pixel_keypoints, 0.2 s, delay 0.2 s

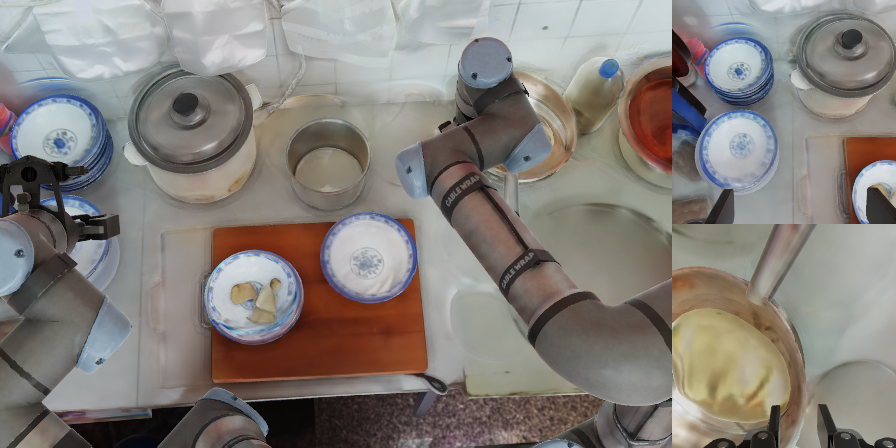R 247 -167 1498, 10 21 97, -89 46 -1, 28. L -368 -2 1166, -5 -12 99, 100 -5 4, 88. Camera 1519, 0 -37 -93

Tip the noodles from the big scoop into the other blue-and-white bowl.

R636348545646369541620390541
